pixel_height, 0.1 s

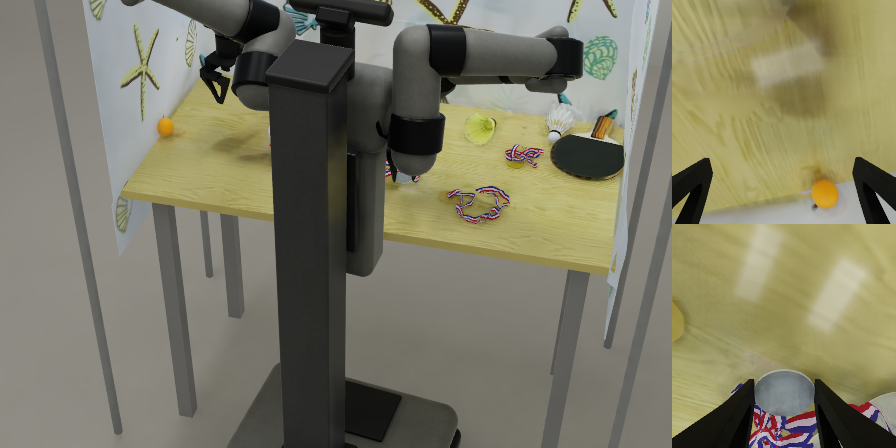R 140 1287 1835, -1 100 -1, -98 -1 -18, 37. L -225 1198 2034, 0 100 0, -52 0 -86, 89. Base. Camera 1332, 0 61 79, 100 0 0

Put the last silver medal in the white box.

R396154090500510499488 L232089134500500500500 B500500500
